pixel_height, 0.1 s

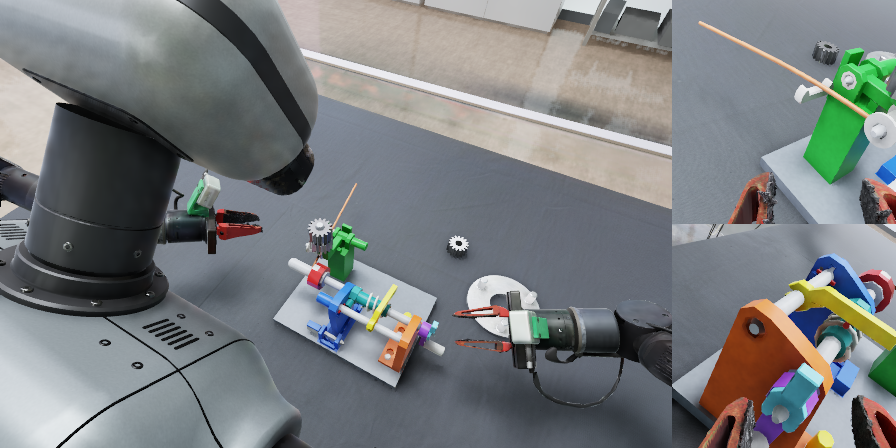R 198 562 276, -96 24 13, 2 -41 91, 32. L -153 550 476, 94 24 25, 31 -23 -92, 28. Camera 696, 0 76 66, 100 0 0

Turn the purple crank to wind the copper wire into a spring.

R479356090478527519499 L253224146500500500501
